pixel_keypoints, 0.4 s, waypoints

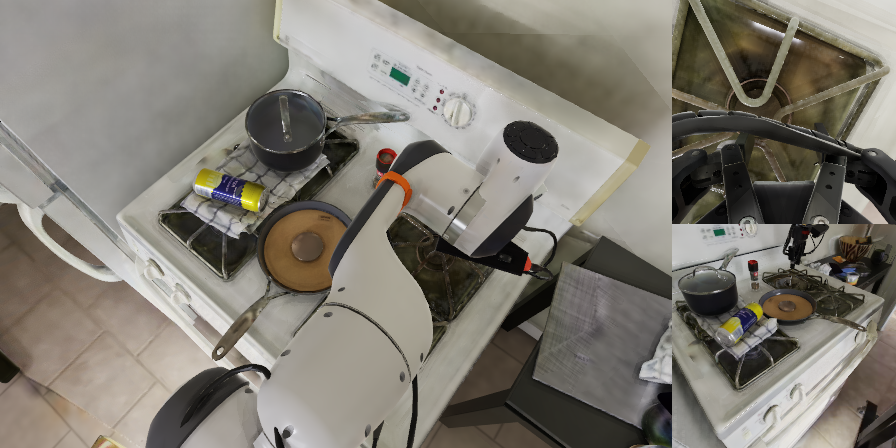R 243 31 838, 2 39 92, 94 30 -15, 55. Camera 827, 1 -45 -89

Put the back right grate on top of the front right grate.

R634503546602528540635545541
